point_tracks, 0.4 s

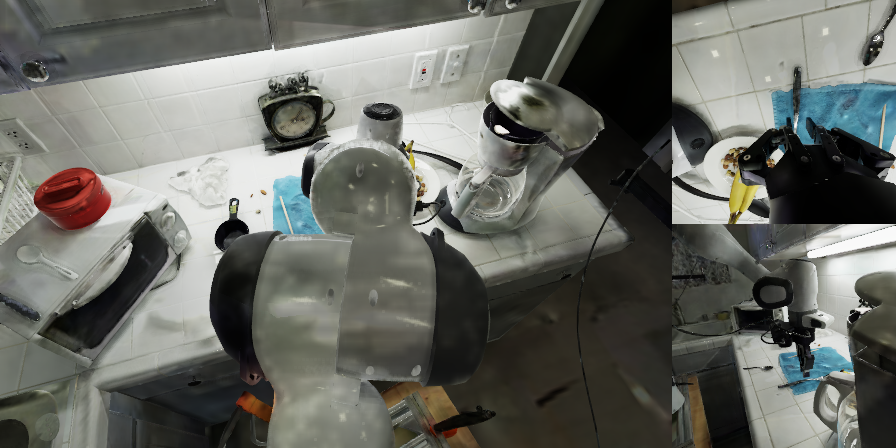R 86 -9 927, 2 56 83, -100 8 -3, 28. Camera 817, -2 -56 -83
0: (372.9, 190.7, 0.828)
1: (379.2, 219.9, 0.928)
2: (360.3, 221.4, 0.926)

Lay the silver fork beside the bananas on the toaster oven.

0: (372.2, 197.0, 0.847)
1: (378.6, 225.0, 0.947)
2: (359.9, 226.4, 0.946)
